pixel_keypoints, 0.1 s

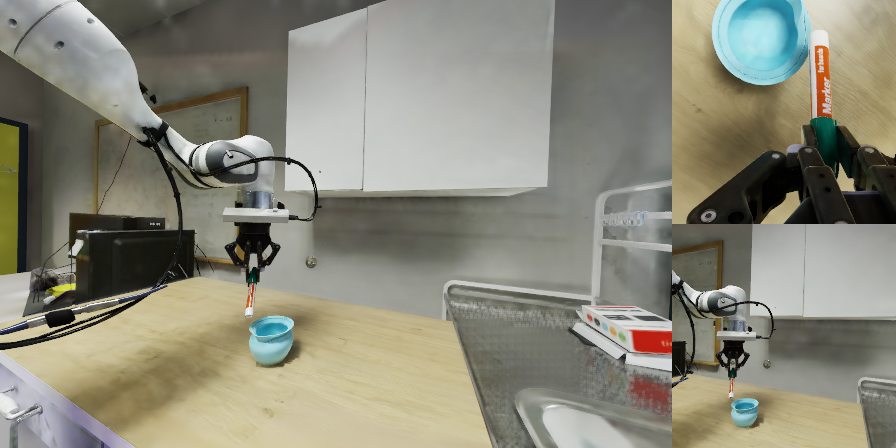R -216 137 560, -5 100 4, -95 -3 -30, 21. Camera 325, 3 -100 -1

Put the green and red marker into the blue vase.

R429509490432577494424577504
